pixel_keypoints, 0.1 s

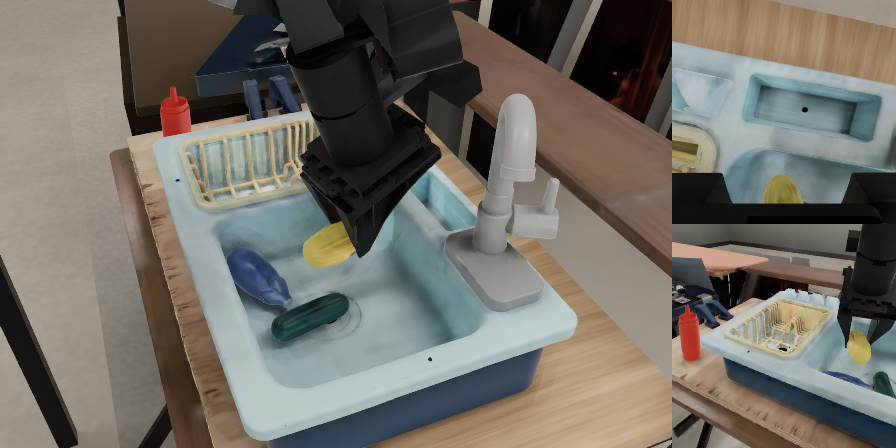R 13 11 613, 30 60 74, 56 52 -65, 27. Camera 460, -1 -78 -63

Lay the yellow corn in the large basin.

R474411518512526502524543531
